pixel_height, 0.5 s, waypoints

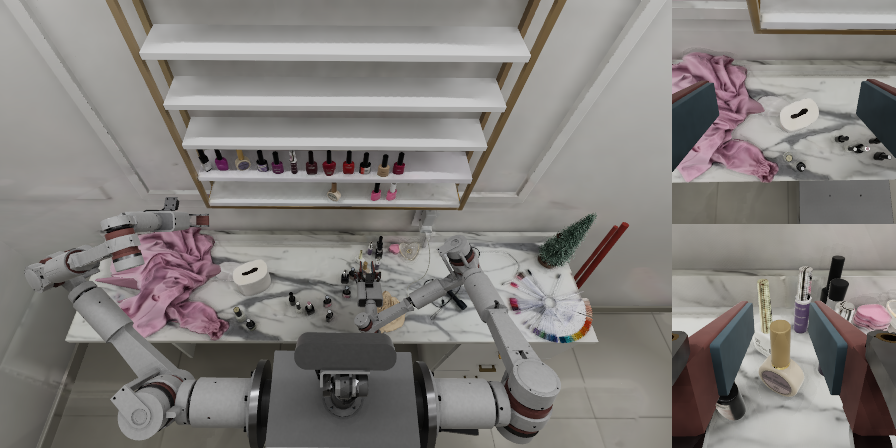R 124 1256 643, 0 36 93, 100 0 0, 35. L -370 800 540, 3 82 57, 100 -3 0, 78. Camera 1359, 1 83 55, 100 -1 0

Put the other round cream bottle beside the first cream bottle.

R366266071500500500501 L191220559500500500500
